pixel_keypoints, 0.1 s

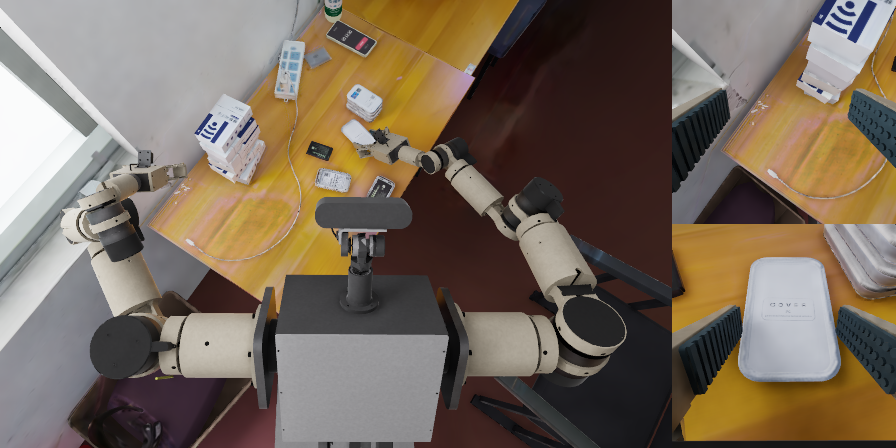R 88 -271 1337, -51 -36 78, 76 -62 21, 63. L -407 -136 1006, -2 -30 95, 100 -2 1, 76. Camera 1215, 1 -30 -95

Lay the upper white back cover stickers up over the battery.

R552389499521386500538367498
